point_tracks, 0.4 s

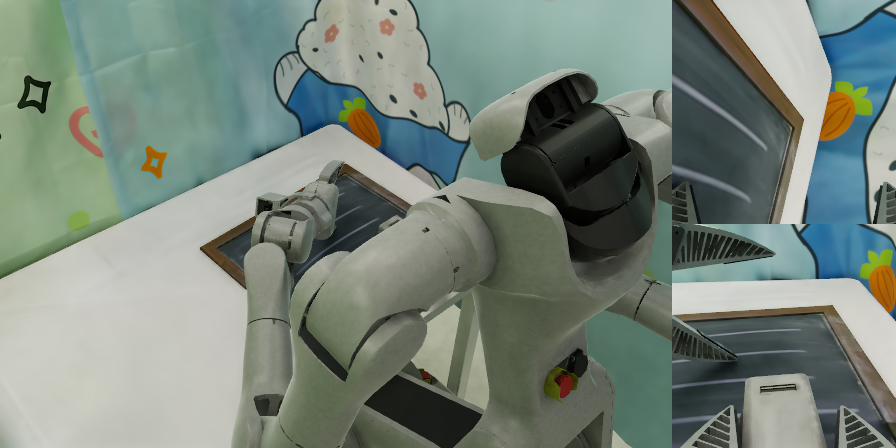R 133 18 1309, -52 -13 84, 81 -39 44, 65. L -3 -58 1383, 24 -23 94, 12 -96 -27, 119. Camera 961, 0 -74 -67
0: (448.2, 243.5, 1.207)
1: (389.0, 242.4, 1.290)
2: (423.5, 224.6, 1.327)
10: (318.4, 207.6, 1.270)
11: (338.9, 160.6, 1.364)
12: (330.4, 228.3, 1.402)

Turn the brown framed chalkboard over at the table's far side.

0: (448.2, 243.6, 1.207)
1: (394.9, 239.4, 1.296)
2: (417.9, 227.6, 1.321)
10: (318.0, 210.2, 1.276)
11: (338.3, 163.0, 1.370)
12: (329.6, 230.2, 1.408)
